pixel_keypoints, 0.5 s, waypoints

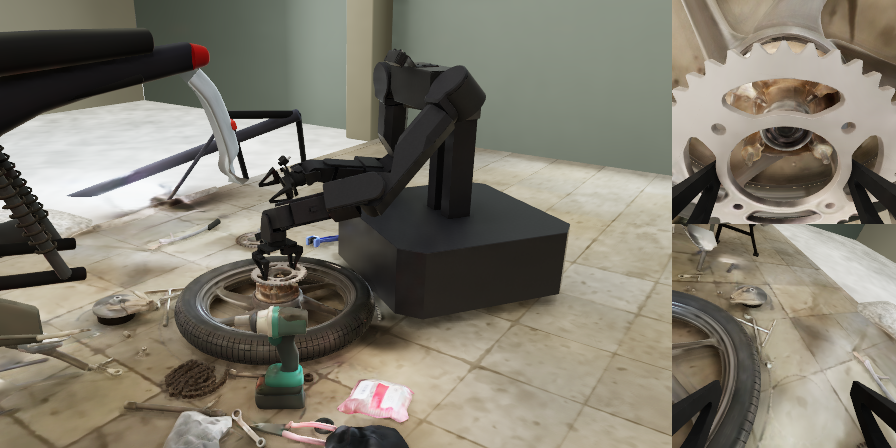R -232 -108 2050, -88 44 -18, -43 -57 70, 99. L -170 143 1808, 3 95 32, 78 -23 59, 94. Camera 908, 0 -94 -34

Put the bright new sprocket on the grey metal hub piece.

L439513506451564501431573514
